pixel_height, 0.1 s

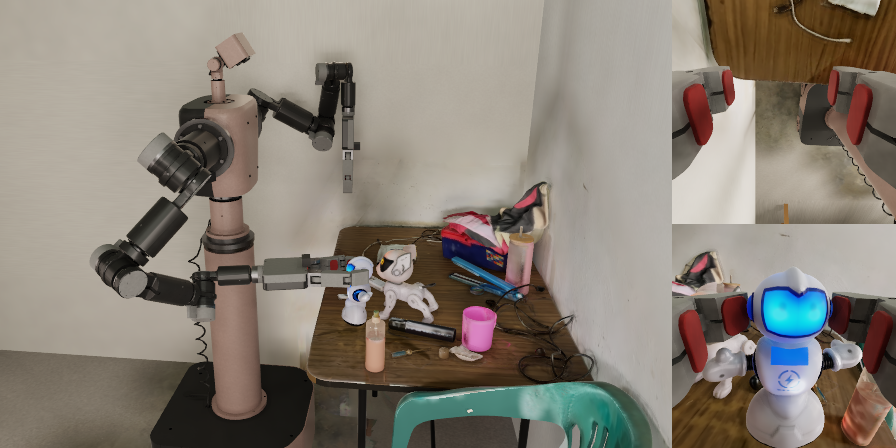R 73 671 1487, 100 -1 7, 7 -8 -99, 65. L 45 657 2205, 0 100 -2, -7 -2 -100, 105. Camera 875, 0 34 94, 100 0 0

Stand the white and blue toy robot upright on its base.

R359271198501499498452 L348186217500500500501
